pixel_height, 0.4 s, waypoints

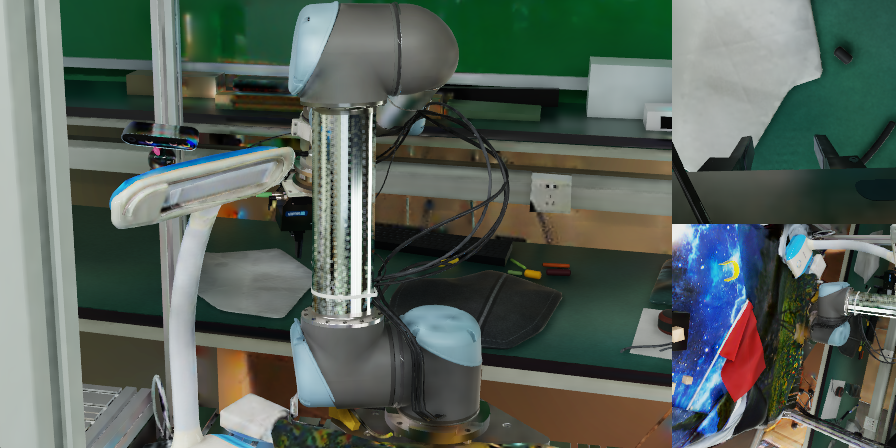R -43 660 1894, -8 98 20, 97 3 26, 47. Camera 755, 0 30 95, 100 0 0

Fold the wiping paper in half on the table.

R302254037550478515500
